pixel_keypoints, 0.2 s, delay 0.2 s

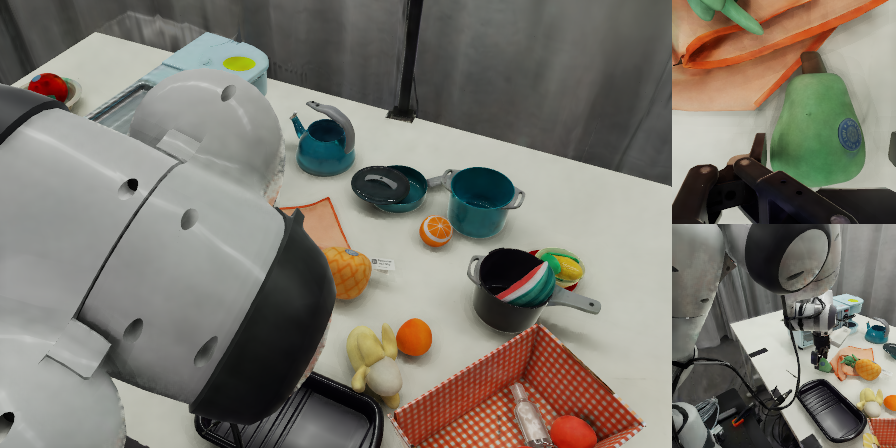R -178 126 939, 2 71 70, 1 70 -71, 88. Camera 790, 0 -70 -71

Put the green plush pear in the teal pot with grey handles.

R375543513390581510382658516
